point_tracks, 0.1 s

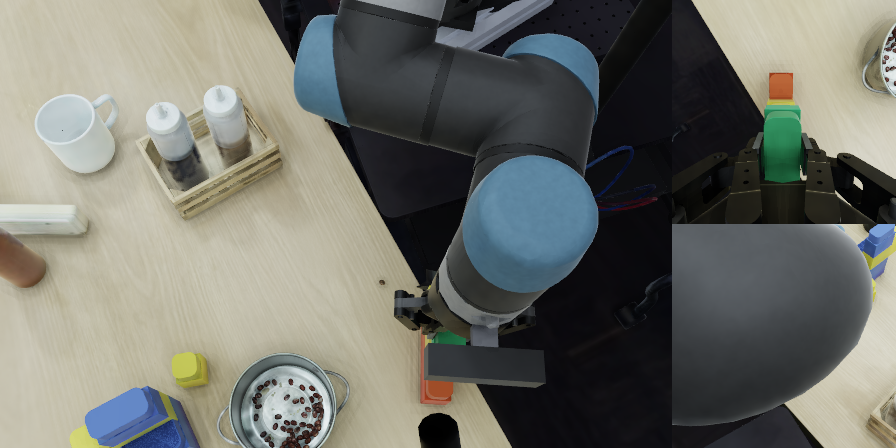R 120 109 633, 0 39 92, -100 -6 2, 29. Camera 754, 0 -39 -92
0: (474.4, 294.9, 0.523)
1: (473.0, 328.8, 0.633)
2: (426.9, 325.8, 0.634)

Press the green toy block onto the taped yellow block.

0: (472.3, 297.4, 0.537)
1: (458.1, 328.9, 0.647)
2: (439.6, 327.7, 0.648)
